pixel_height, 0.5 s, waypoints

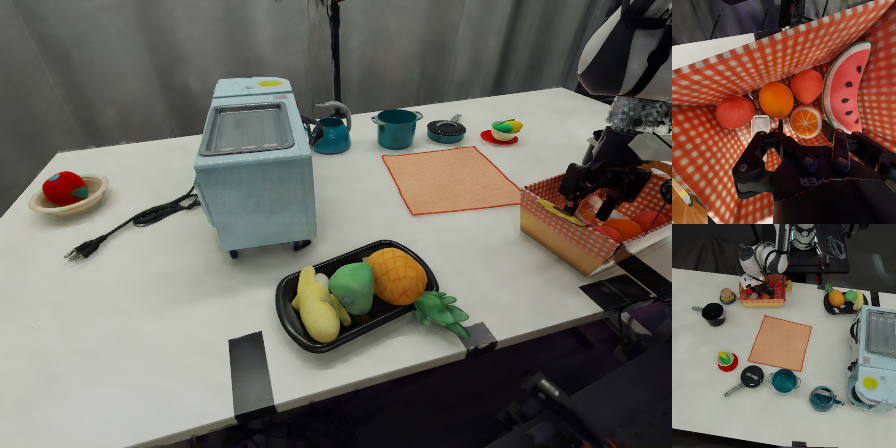R 463 399 500, -13 98 -13, -99 -14 -5, 69. Camera 437, -2 63 78, 100 3 0

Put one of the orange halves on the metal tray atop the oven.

R581220031500500501501
